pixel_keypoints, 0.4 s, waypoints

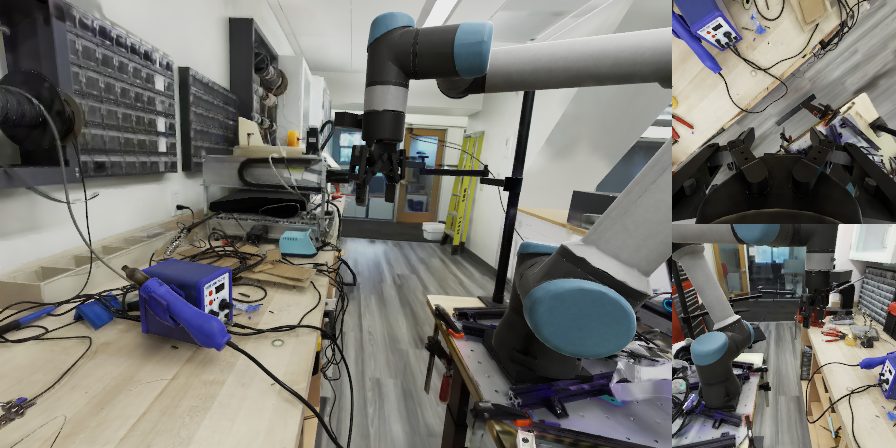R 77 -43 574, -6 97 22, 67 -12 73, 85. Camera 375, 6 -98 -20

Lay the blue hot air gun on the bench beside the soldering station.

R468426482434526486469511512
